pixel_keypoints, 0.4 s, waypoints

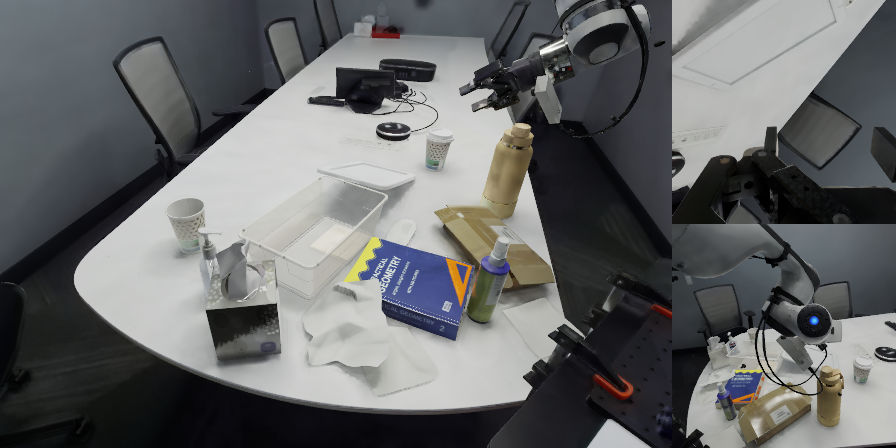R 318 -298 942, -78 25 58, -63 -29 -72, 71. Camera 606, 2 -82 -57

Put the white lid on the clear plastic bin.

R633286534605356508583323555
